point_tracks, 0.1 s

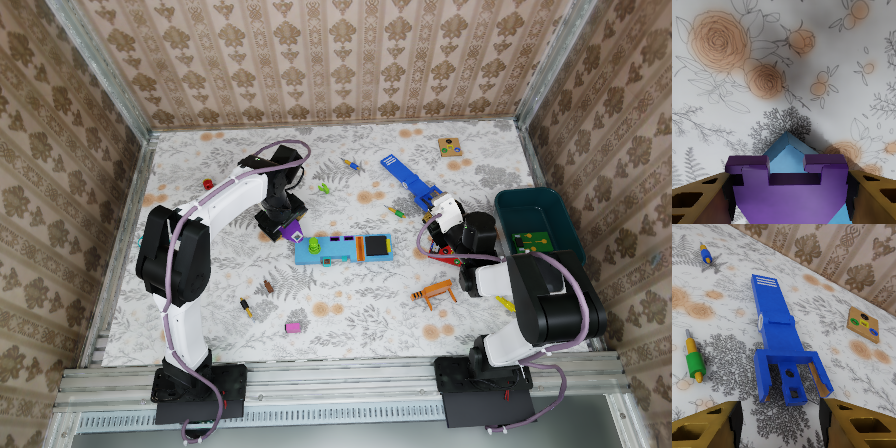R 250 -32 983, -25 -60 76, 84 -52 -13, 41. L -119 5 989, 10 42 90, 69 -68 24, 55. Camera 939, -2 -49 -87
0: (462.3, 241.9, 0.891)
1: (427.5, 217.3, 0.987)
2: (449.4, 204.2, 0.979)
10: (276.0, 203.3, 0.881)
11: (298.4, 215.8, 0.998)
12: (276.3, 236.7, 0.980)

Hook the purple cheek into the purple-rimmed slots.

0: (463.0, 243.3, 0.883)
1: (426.2, 218.2, 0.975)
2: (446.8, 202.8, 0.963)
10: (286.6, 197.3, 0.856)
11: (307.5, 210.9, 0.972)
12: (288.9, 228.9, 0.959)
